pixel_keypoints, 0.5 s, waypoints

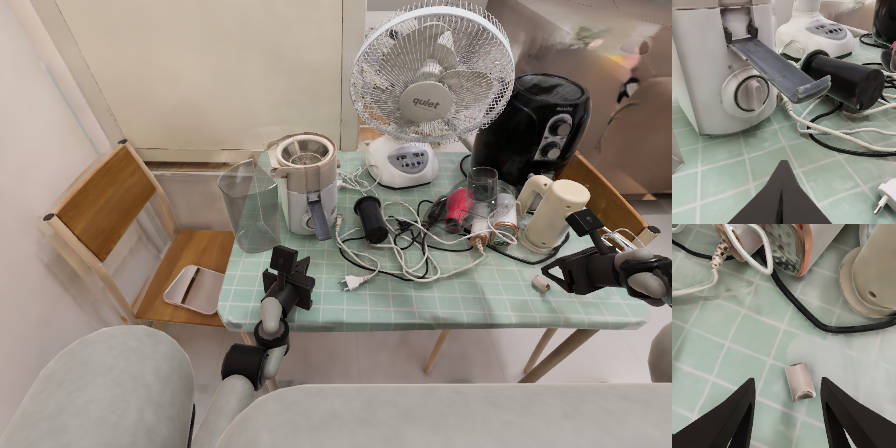R 446 91 675, -21 10 97, 94 -24 23, 41. L -62 81 708, 39 -56 73, 92 28 -27, 0. Base. Camera 632, 0 -70 -72

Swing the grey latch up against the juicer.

R777569500704573500730559501 L461599540491544535483539535 B500500500
